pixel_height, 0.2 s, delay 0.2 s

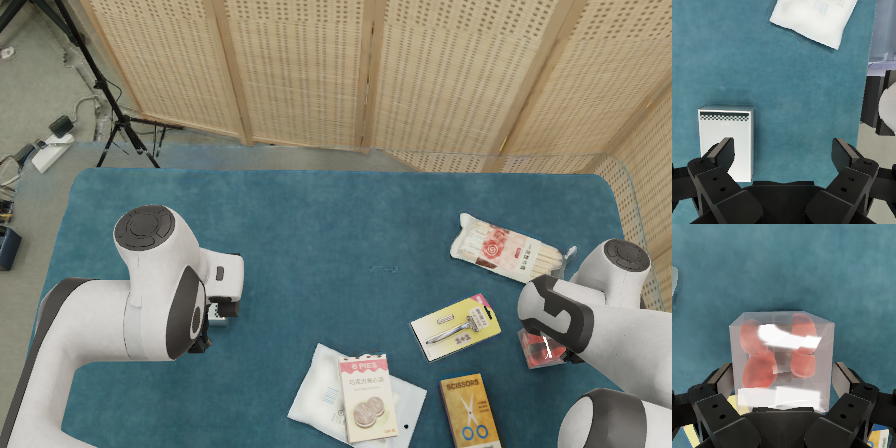R 465 1078 286, 2 99 -13, 16 -13 -98, 85. L -210 879 265, 2 100 -2, 1 -2 -100, 85. Camera 1179, 1 89 45, 100 -1 0

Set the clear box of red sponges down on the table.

R557340088508500501500
